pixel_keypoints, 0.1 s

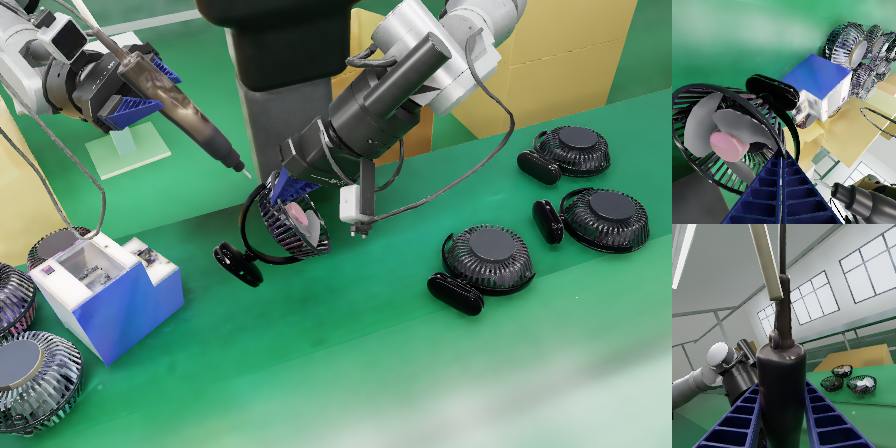R -196 -153 614, 72 13 -68, -46 83 -32, 37. L -81 -32 740, -64 57 52, -69 -14 -71, 4. Camera 700, -6 -73 -68

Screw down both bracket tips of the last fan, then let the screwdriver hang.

R284307500334292490325312510 L496382497435464499445467495
